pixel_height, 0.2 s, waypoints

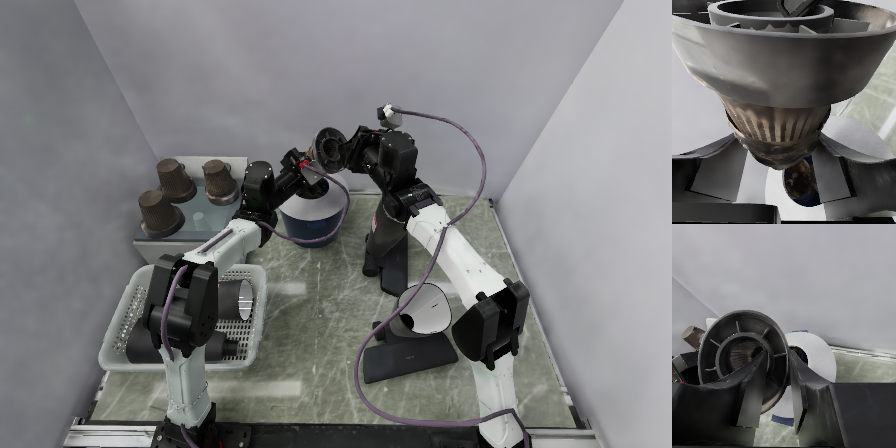R 36 495 632, -41 4 91, 85 39 37, 24. L -46 570 655, 68 -8 73, 61 61 -50, 64. Camera 867, 2 78 63, 100 -2 0

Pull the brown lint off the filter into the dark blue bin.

R347145378502501502476 L304173253491499496471
